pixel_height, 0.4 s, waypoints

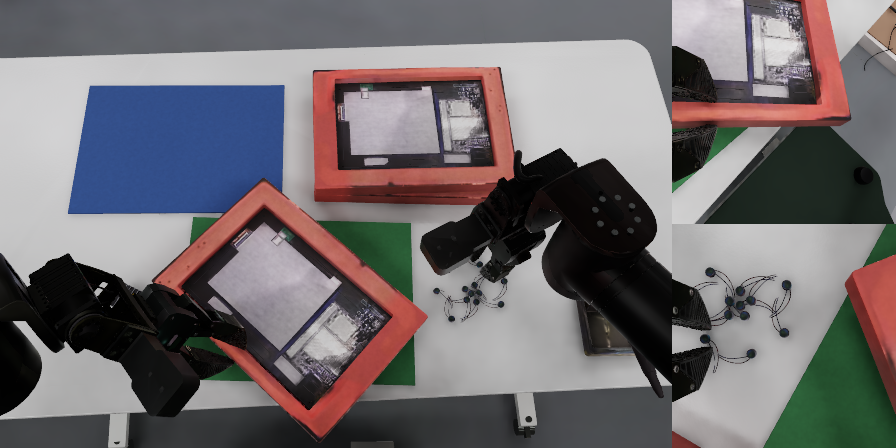R 230 845 298, 0 100 0, -47 0 88, 17. L -120 786 153, 49 87 -2, -63 34 -70, 22. Camera 859, 2 92 39, 100 -2 0

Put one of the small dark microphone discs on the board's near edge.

R480263011500501500483 L265365056500454498478
